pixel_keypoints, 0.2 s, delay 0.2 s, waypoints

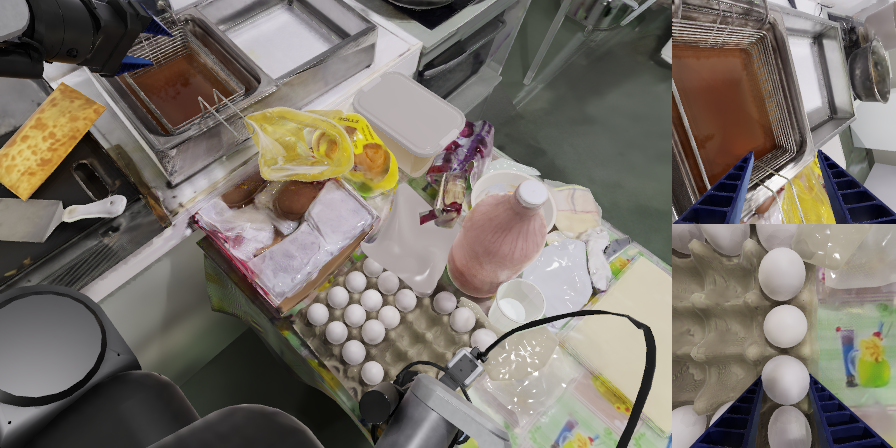R 166 306 727, 30 20 93, 67 65 -36, 44. L -308 -303 718, 34 -27 90, 70 -57 -43, 64. Camera 821, 0 -48 -88

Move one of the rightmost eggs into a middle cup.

R580761458578723462601758468 L263224500336207498309266501
